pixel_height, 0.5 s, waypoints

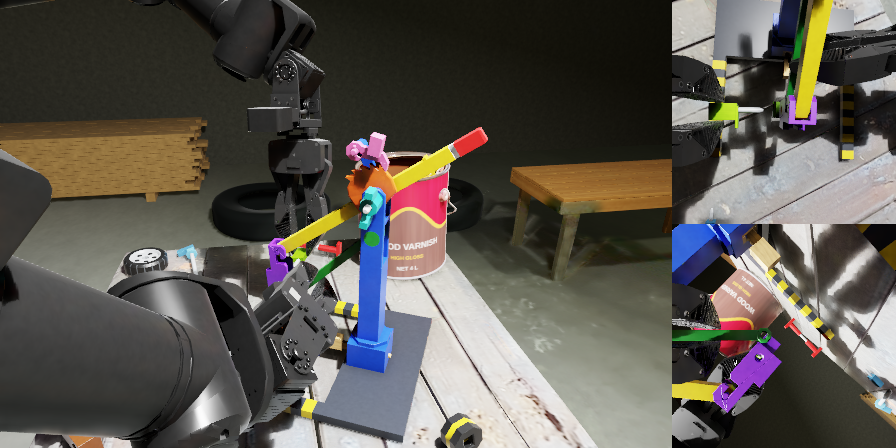R -23 338 571, 15 17 97, -67 -71 22, 10. L -50 344 670, 0 97 -24, -96 7 28, 17. Camera 467, 0 41 91, 100 0 0

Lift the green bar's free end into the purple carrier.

R314275132502500505490 L302248123500500500483
